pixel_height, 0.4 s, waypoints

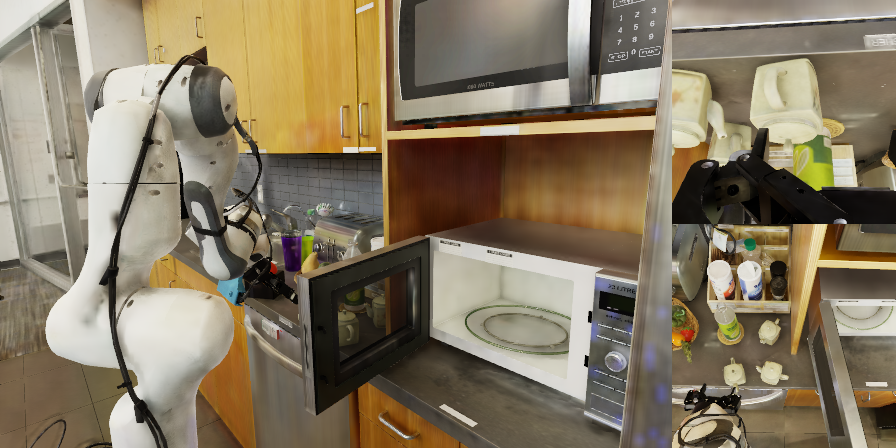R -136 408 1100, 60 71 37, -52 0 85, 86. Camera 504, -1 19 98, 100 4 0

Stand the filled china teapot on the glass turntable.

R293304083512489482501
